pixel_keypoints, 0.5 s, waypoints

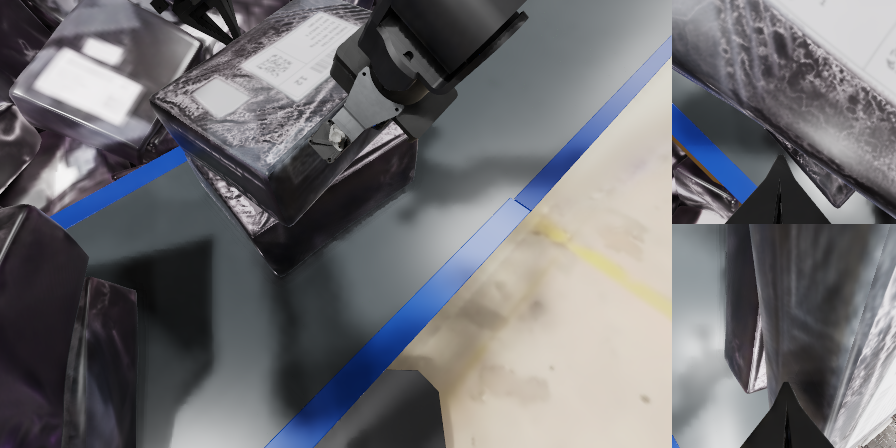R 35 -124 347, -24 7 97, -71 -70 -12, 0. L -143 -259 424, 50 51 70, -6 82 -56, 0. Base. Camera 469, -1 -50 -87

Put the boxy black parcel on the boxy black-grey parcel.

R567224438524335461512313459 L343112488414241474419232475 B500500500
